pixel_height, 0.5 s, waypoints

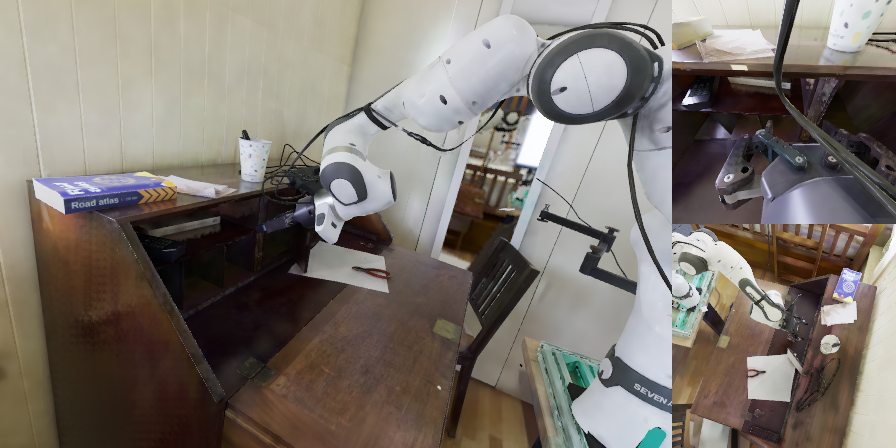R -128 302 793, -80 51 32, 38 0 93, 88. Camera 461, 5 32 95, 99 -17 0

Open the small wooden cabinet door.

R282221154500508498500
